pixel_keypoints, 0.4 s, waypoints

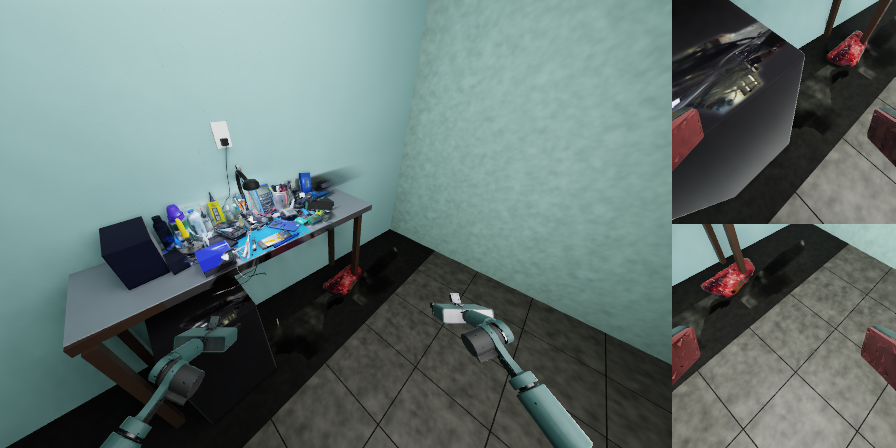R 405 303 798, 1 15 99, 100 2 -2, 86. L -396 368 771, 1 12 99, 100 -1 -1, 86. Base. Head 0 34. Camera 672, 0 -83 -55

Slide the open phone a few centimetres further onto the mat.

R627635500 L370674500405653500376653500 B519499481
